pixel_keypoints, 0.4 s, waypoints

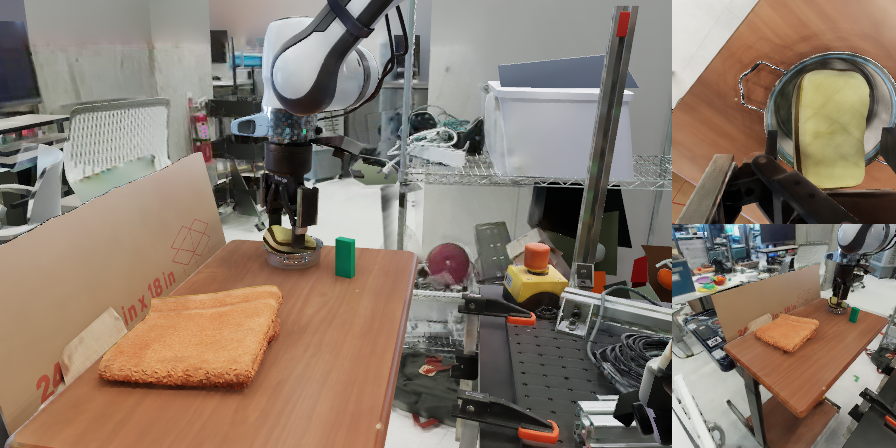R -82 25 980, -4 96 28, 54 26 -80, 75. Camera 363, 0 -95 -30

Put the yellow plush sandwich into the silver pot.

R452383488437480493467505482
